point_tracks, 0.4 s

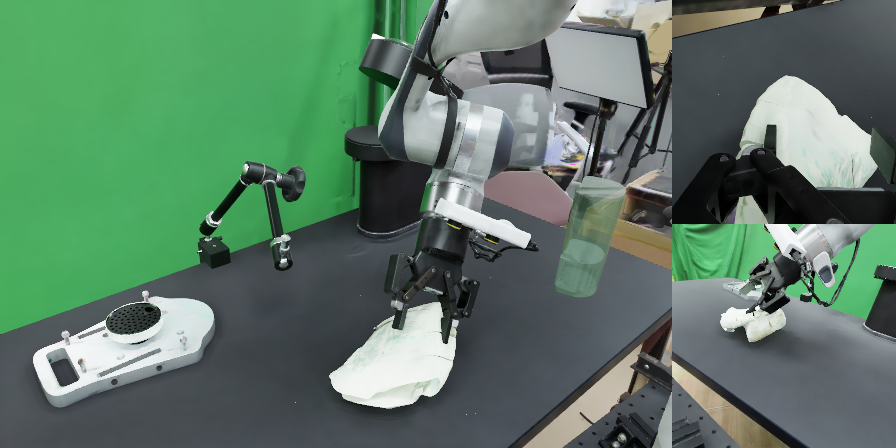R 121 155 772, -26 94 -22, -90 -32 -29, 65. Camera 596, 0 -89 -46
0: (439.2, 252.7, 0.798)
1: (445.9, 340.5, 0.784)
2: (394.7, 324.9, 0.759)

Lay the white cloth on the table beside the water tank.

0: (440.0, 251.3, 0.794)
1: (446.8, 339.5, 0.781)
2: (395.2, 323.7, 0.755)
